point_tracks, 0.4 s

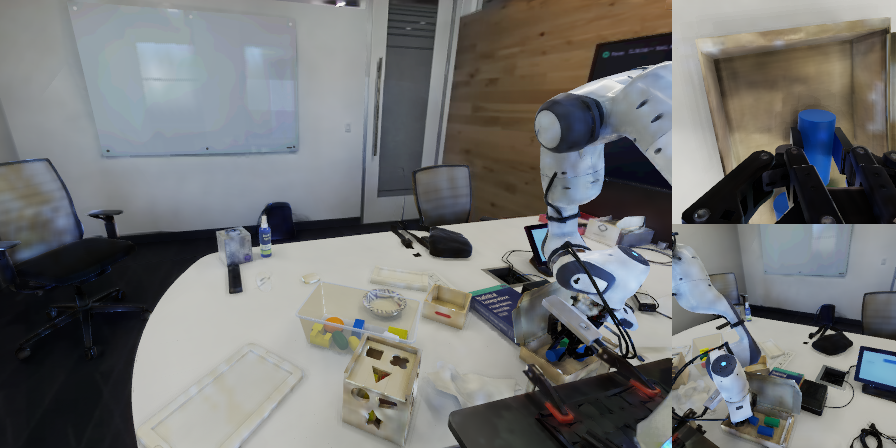R 619 360 913, -16 85 51, -30 -53 79, 29. Camera 679, 2 -93 -36
0: (580.8, 323.1, 0.852)
1: (565.1, 360.4, 0.894)
2: (550.3, 345.6, 0.933)

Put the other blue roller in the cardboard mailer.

0: (580.0, 323.1, 0.852)
1: (560.6, 356.7, 0.903)
2: (553.3, 349.4, 0.922)
